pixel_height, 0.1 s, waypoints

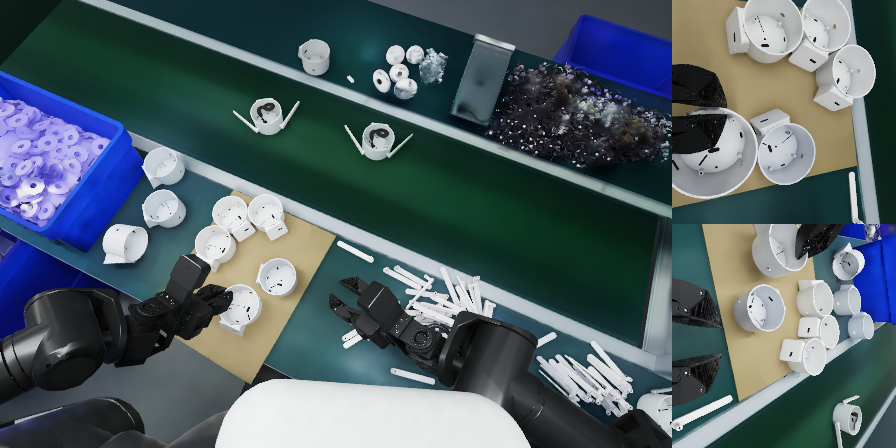R 5 744 107, -57 67 48, 65 0 76, 26. L -243 788 106, 26 89 38, 83 0 -56, 4. Camera 897, 0 95 32, 100 0 0

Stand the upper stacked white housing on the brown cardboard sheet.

R338290153500499500501 L234303062499500500496
